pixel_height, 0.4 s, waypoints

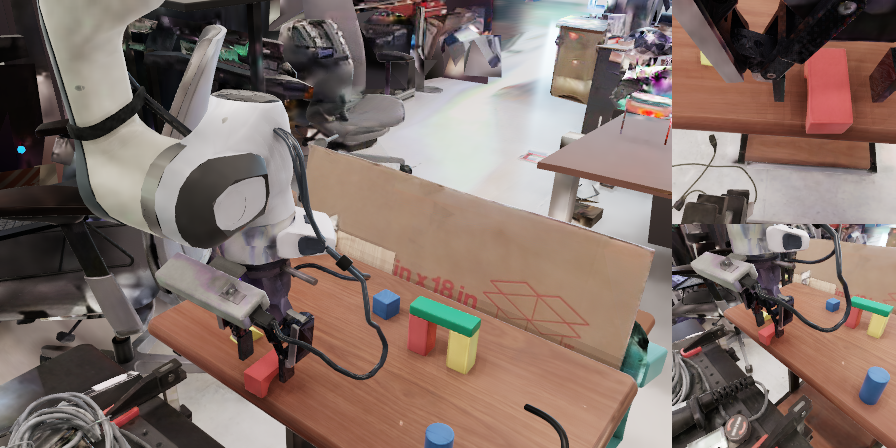R -89 514 609, 0 100 0, 80 0 -60, 66. Camera 546, 0 46 89, 100 0 0

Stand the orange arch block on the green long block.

R268367024500500500441
